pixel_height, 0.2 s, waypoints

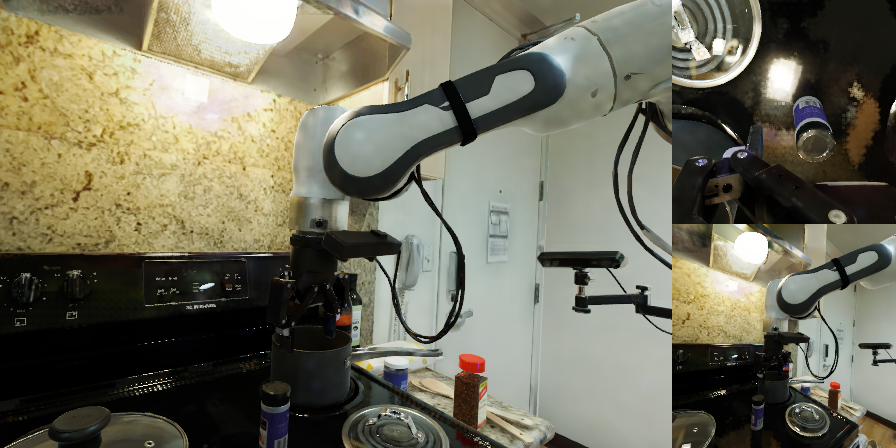R -32 176 513, -2 100 5, -63 2 -78, 88. Camera 418, 0 -1 100, 100 -5 0

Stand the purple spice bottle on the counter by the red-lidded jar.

R294338243502498503500
